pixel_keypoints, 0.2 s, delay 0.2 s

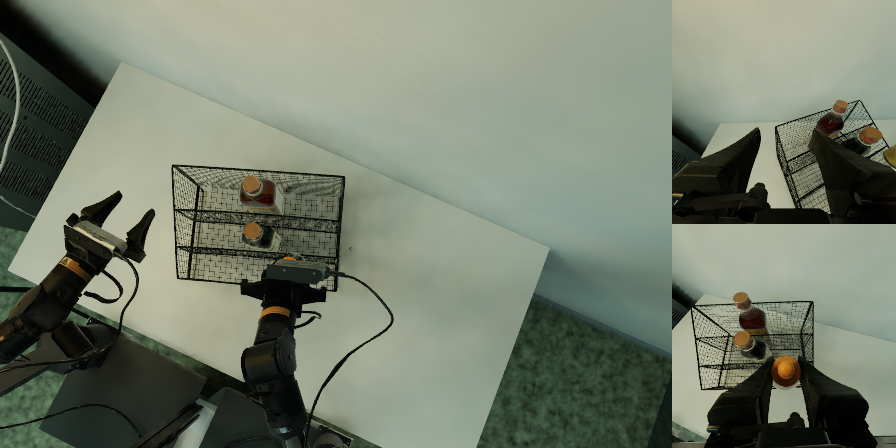R -84 71 913, 5 -56 82, 100 10 0, 30. L -363 -30 909, 44 -76 48, 88 46 -8, 61. Camera 1250, 0 -14 -99

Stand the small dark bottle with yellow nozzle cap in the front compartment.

R413628497420556497431557497 L249544530311482533271453533
